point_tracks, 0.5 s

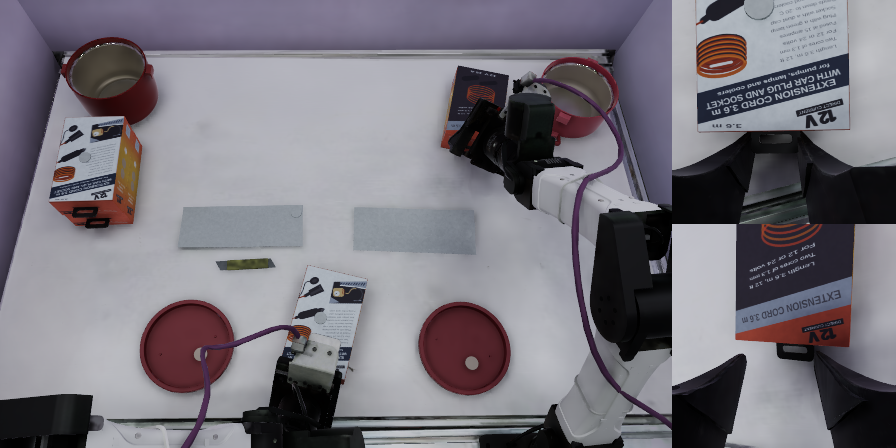R 242 -144 954, -12 -46 88, 90 33 30, 63. L -39 244 805, 17 -42 89, 97 23 -8, 38. Camera 854, 2 -42 -91
0: (495.2, 169.0, 0.848)
1: (450.5, 136.0, 0.941)
2: (487.8, 152.9, 0.966)
10: (291.0, 445.3, 0.698)
11: (328.9, 388.0, 0.802)
12: (292.0, 378.4, 0.807)

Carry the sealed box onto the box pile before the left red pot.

0: (495.7, 177.7, 0.867)
1: (451.2, 148.0, 0.964)
2: (487.9, 164.8, 0.987)
10: (291.0, 445.4, 0.698)
11: (326.6, 387.5, 0.803)
12: (294.0, 379.0, 0.807)
